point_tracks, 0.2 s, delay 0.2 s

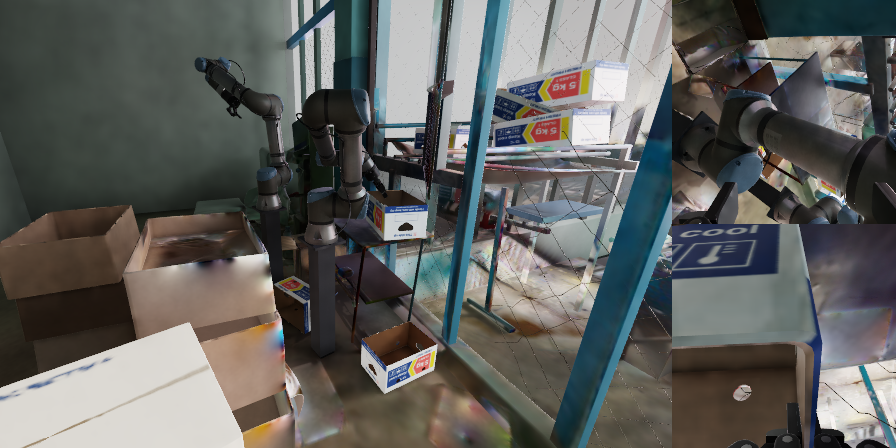R 254 -149 1621, 54 76 36, -15 -34 93, 5. L -563 -694 1941, 72 70 2, 68 -69 -27, 88. Camera 1173, 0 -94 -34
0: (373.5, 176.5, 1.577)
1: (385.6, 195.9, 1.609)
2: (384.2, 194.7, 1.633)
10: (231.6, 98.9, 1.939)
11: (250.8, 105.7, 1.927)
12: (240.4, 119.2, 1.956)

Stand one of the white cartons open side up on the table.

0: (360.0, 174.0, 1.642)
1: (371.8, 191.8, 1.686)
2: (370.3, 191.0, 1.704)
10: (231.6, 99.0, 1.939)
11: (250.7, 105.8, 1.926)
12: (240.4, 119.3, 1.955)
